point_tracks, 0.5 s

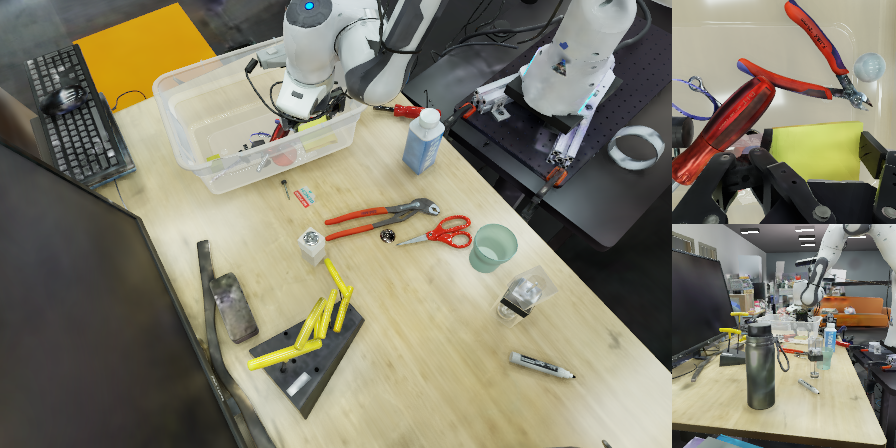R -54 -221 971, -4 28 96, 93 -34 15, 75. Camera 786, -2 -47 -88
0: (311.7, 95.7, 0.856)
1: (292.5, 132.6, 0.964)
2: (331.7, 119.5, 0.978)

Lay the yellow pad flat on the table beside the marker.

0: (310.1, 79.9, 0.797)
1: (297.5, 106.1, 0.914)
2: (321.9, 99.1, 0.919)
